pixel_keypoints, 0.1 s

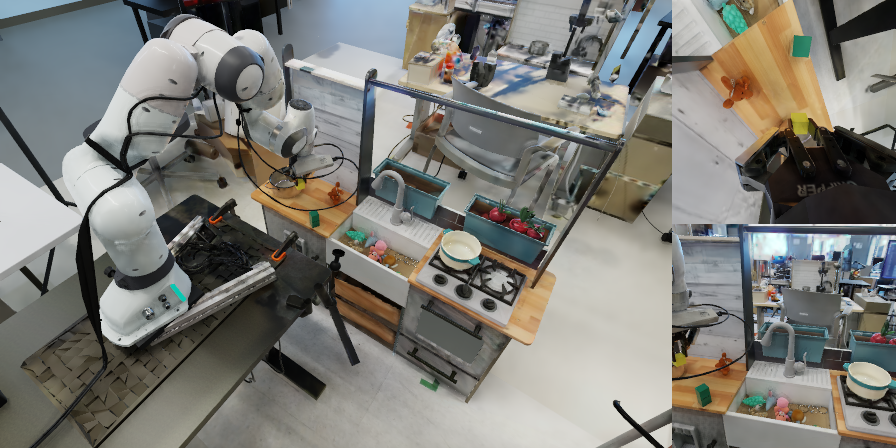R -130 -156 1372, -7 57 82, -88 36 -32, 29. Camera 1152, 0 -70 -71

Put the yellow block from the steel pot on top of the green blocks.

R469410467471444466466446473
